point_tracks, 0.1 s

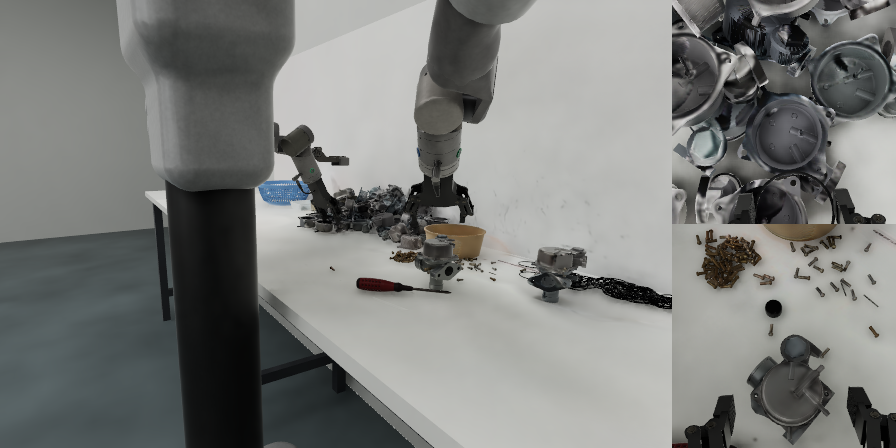R 176 -15 706, 20 55 81, 96 5 -27, 72. L -14 -20 1215, 36 78 51, 69 14 -71, 50. Camera 259, 0 -98 -19
0: (438.9, 169.3, 0.609)
1: (411.3, 213.9, 0.719)
2: (466.3, 216.2, 0.694)
10: (315.6, 183.7, 1.153)
11: (339.5, 219.0, 1.190)
12: (323.2, 215.8, 1.240)

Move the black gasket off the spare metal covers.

0: (439.0, 169.3, 0.609)
1: (411.3, 213.8, 0.719)
2: (466.4, 216.1, 0.694)
10: (316.1, 180.7, 1.142)
11: (339.5, 216.3, 1.181)
12: (324.2, 213.5, 1.227)
